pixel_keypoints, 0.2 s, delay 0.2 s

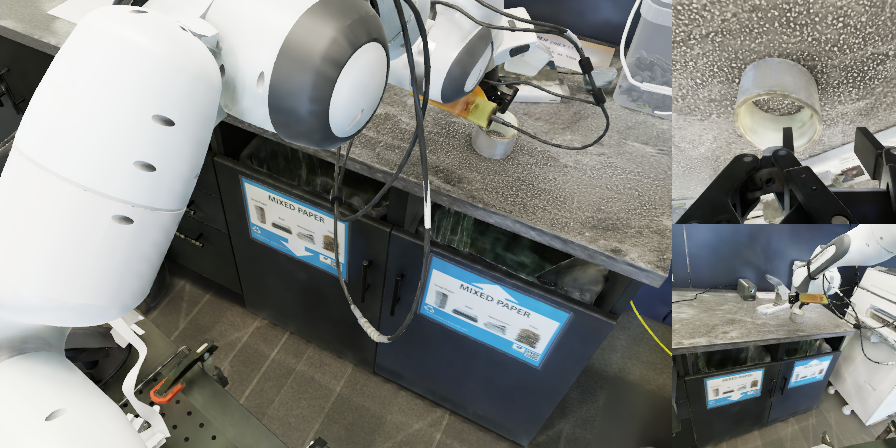R 257 -212 1012, 28 30 91, -80 -46 39, 51. Camera 726, 0 -65 -76

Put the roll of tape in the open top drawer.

R641296559663354553627332553
